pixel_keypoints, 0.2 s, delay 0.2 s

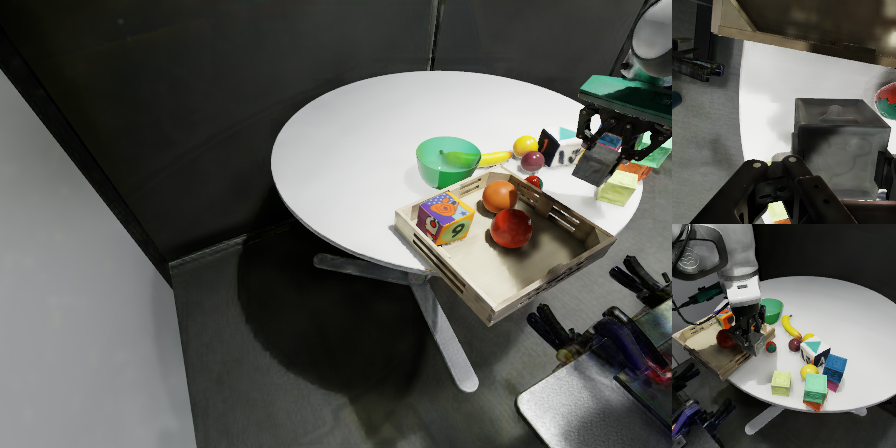R 515 -121 649, 8 68 73, -60 -55 58, 48. Camera 554, -8 -70 -71

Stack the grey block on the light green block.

R826310532797400546780393506
